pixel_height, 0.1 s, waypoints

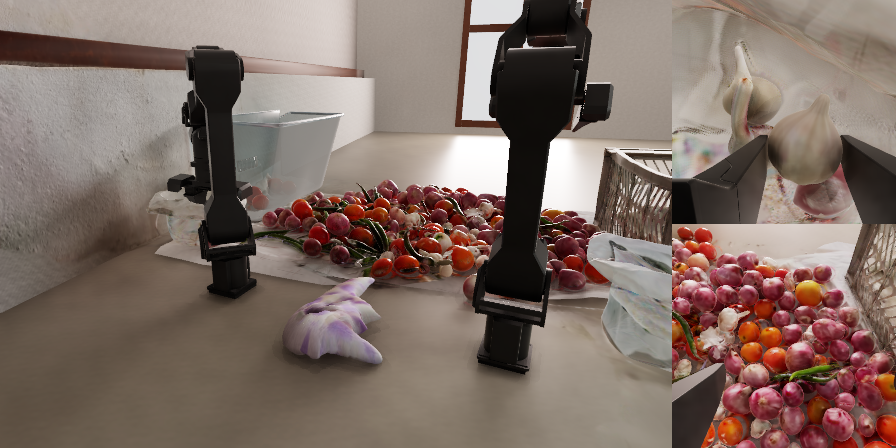R 389 75 835, 36 63 68, 89 -1 -46, 86. L -285 296 973, -3 100 8, 95 5 -30, 32. Camera 354, 0 30 95, 100 0 0

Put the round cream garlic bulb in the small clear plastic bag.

R547126279500500500500 L212218059501500500514
